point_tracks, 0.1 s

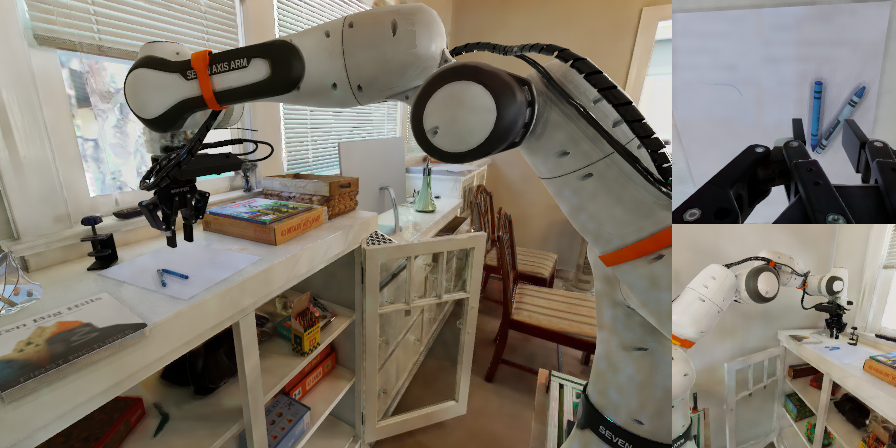R -313 29 656, -9 94 34, -50 25 -83, 34. Camera 294, -2 -96 -29
0: (175.7, 179.8, 0.615)
1: (191.9, 234.7, 0.678)
2: (168.1, 242.4, 0.634)

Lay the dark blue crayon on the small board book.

0: (174.2, 192.2, 0.620)
1: (188.0, 246.5, 0.678)
2: (169.4, 253.1, 0.643)
